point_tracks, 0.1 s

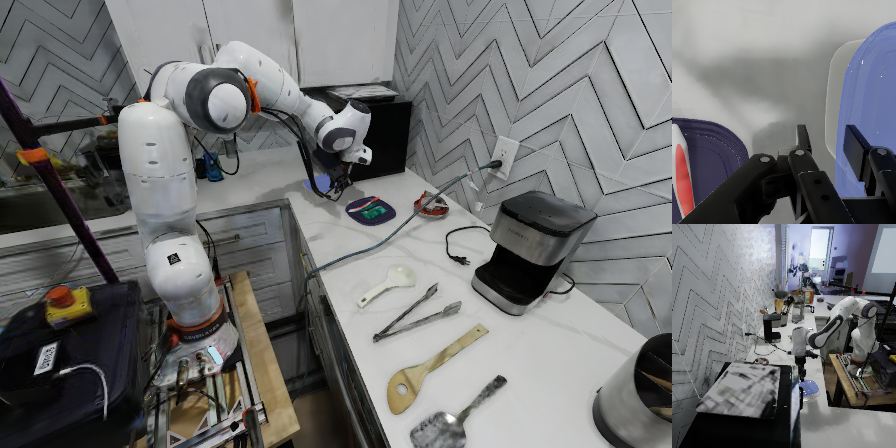R -5 -140 1066, -23 60 77, -57 -72 39, 31. Camera 573, -2 -82 -57
0: (342.3, 164.8, 0.974)
1: (338.4, 192.6, 1.056)
2: (331.0, 183.9, 1.076)

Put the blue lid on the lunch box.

0: (341.8, 164.6, 0.969)
1: (338.3, 192.8, 1.052)
2: (330.7, 183.8, 1.072)
